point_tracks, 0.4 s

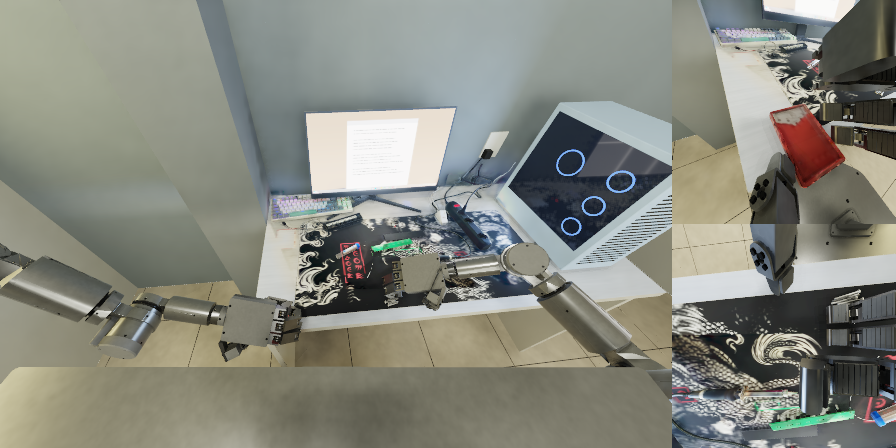R 237 216 707, 28 63 72, 79 28 -55, 59, tips -60 -58 142, -74 -124 141, -51 -145 139, -5 -90 65. L -167 267 630, -9 30 95, 96 -22 16, 55, tips -57 77 133, -71 149 129, -37 149 126, -11 105 32. Base. Camera 696, 1 -69 -72
0: (411.3, 275.5, 0.620)
1: (400.7, 288.2, 0.728)
2: (425.5, 299.7, 0.685)
3: (-0.060, -0.058, 0.142)
4: (-0.074, -0.124, 0.141)
5: (-0.051, -0.145, 0.139)
6: (-0.005, -0.090, 0.065)
10: (266.7, 326.3, 0.516)
11: (289.0, 317.1, 0.636)
12: (261.8, 324.9, 0.624)
13: (-0.057, 0.077, 0.133)
14: (-0.071, 0.149, 0.129)
15: (-0.037, 0.149, 0.126)
16: (-0.011, 0.105, 0.032)
base: (0.000, 0.000, 0.000)

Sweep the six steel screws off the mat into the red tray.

0: (411.3, 275.5, 0.620)
1: (400.4, 288.1, 0.729)
2: (425.8, 299.9, 0.685)
4: (-0.074, -0.124, 0.140)
5: (-0.051, -0.145, 0.140)
10: (266.7, 326.2, 0.516)
11: (288.6, 317.1, 0.636)
12: (262.2, 324.7, 0.624)
13: (-0.057, 0.076, 0.133)
base: (-0.008, -0.018, 0.000)
